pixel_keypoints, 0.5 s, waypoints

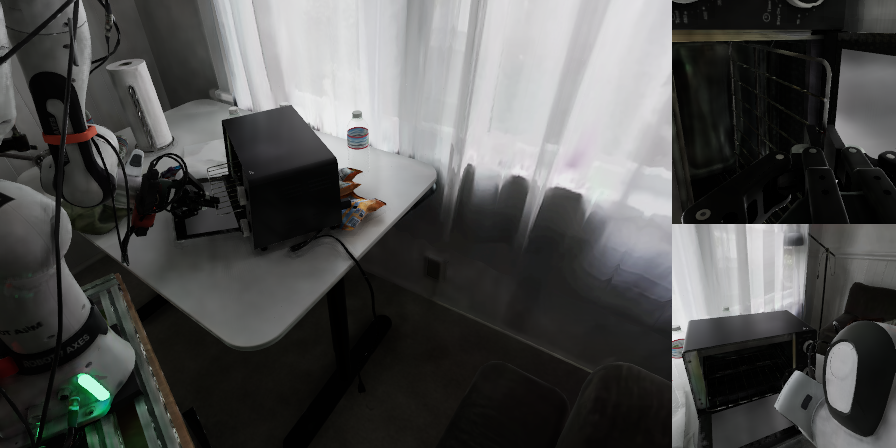R -302 -53 993, 84 13 53, -39 82 43, 9. Camera 646, -7 -78 -62

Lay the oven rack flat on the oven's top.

R291489491347479476347488475
